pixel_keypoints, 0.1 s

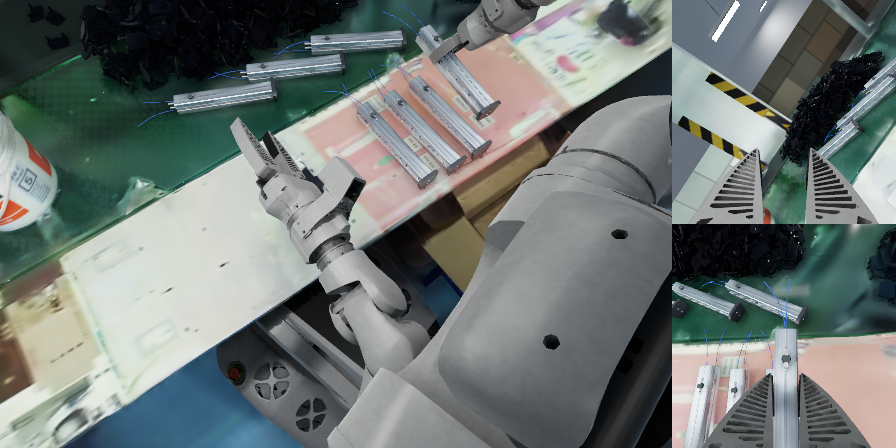R 230 -366 911, -32 4 94, 82 -48 30, 33. L -132 -145 685, -53 -75 40, 51 9 85, 63. Base. Camera 834, 0 -36 -93

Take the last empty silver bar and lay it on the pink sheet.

R645215508608258514614253502 L455446500437378503400355497 B500500500
